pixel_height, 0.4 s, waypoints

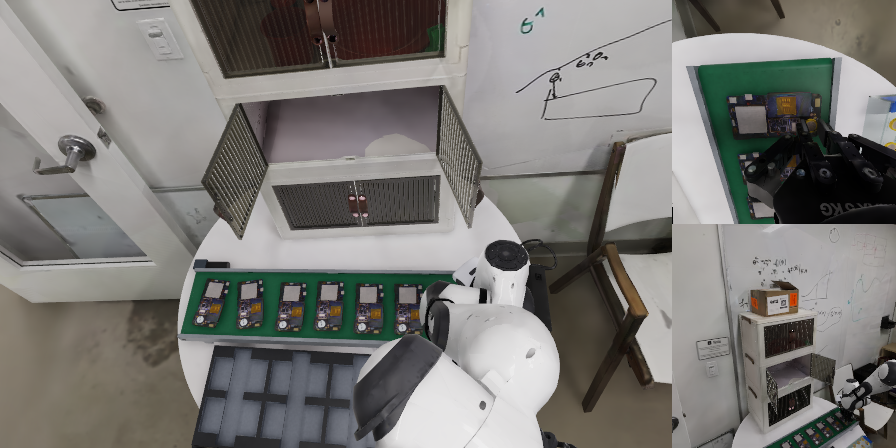R 171 1103 383, 0 100 -1, -12 -1 -99, 20. Camera 1166, -13 84 53, 99 15 0

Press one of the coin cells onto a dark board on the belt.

R486330065500500501511
